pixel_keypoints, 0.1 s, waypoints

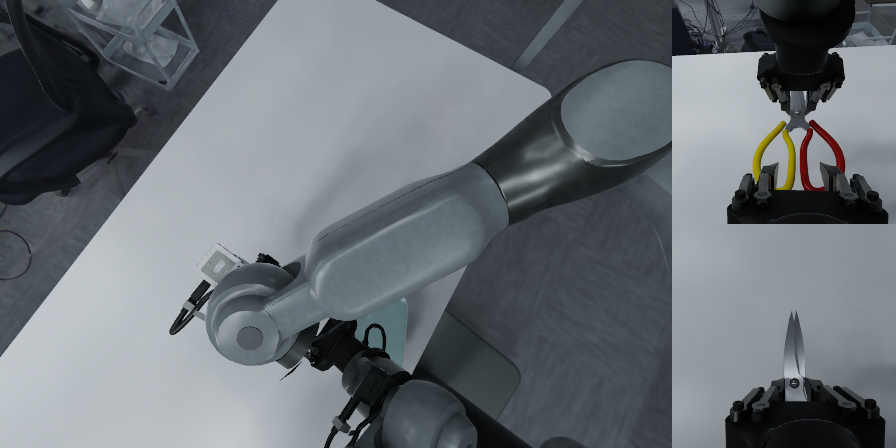R -154 96 625, -26 4 96, 57 -80 19, 24. L -65 152 589, -60 -26 75, 57 -80 18, 49. Camera 762, 2 -21 -98

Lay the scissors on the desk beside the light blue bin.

R420588501415583504421570497 L496678522470597518446648521
